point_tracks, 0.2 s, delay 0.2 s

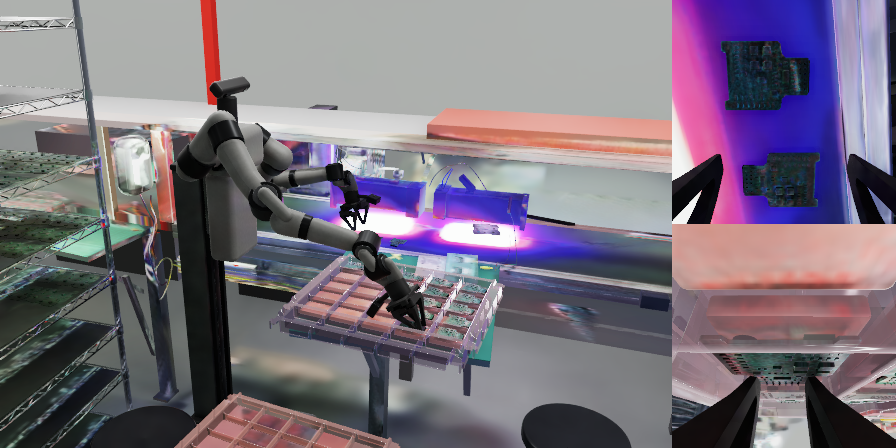R 214 260 1543, 52 85 5, 43 -31 85, 29. L 84 3 2275, 23 95 21, -48 30 -83, 80. Camera 833, 0 -94 -34
0: (395.7, 285.7, 1.537)
1: (416.8, 329.9, 1.522)
2: (422.7, 321.3, 1.564)
10: (351.1, 194.1, 2.249)
11: (352.2, 228.8, 2.233)
12: (364.1, 220.8, 2.316)

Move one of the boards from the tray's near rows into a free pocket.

0: (395.9, 285.5, 1.539)
1: (416.0, 331.0, 1.517)
2: (423.7, 319.9, 1.571)
10: (351.1, 194.1, 2.250)
11: (352.2, 228.8, 2.233)
12: (364.2, 220.7, 2.317)
